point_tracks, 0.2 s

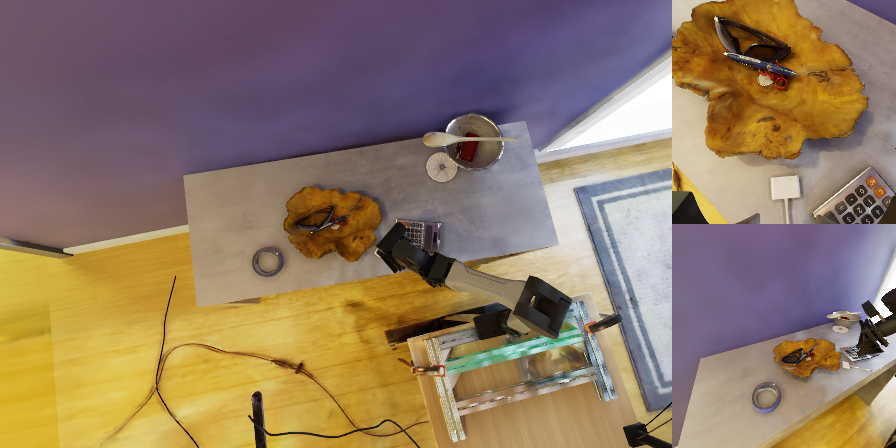R 168 87 1268, -49 -28 82, 66 -74 15, 46. Camera 1360, 0 -19 -98
0: (416.9, 266.9, 1.169)
1: (384.2, 260.6, 1.263)
2: (398.2, 244.4, 1.273)

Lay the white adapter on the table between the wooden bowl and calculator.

0: (417.9, 267.8, 1.172)
1: (385.5, 261.7, 1.267)
2: (399.4, 245.4, 1.276)
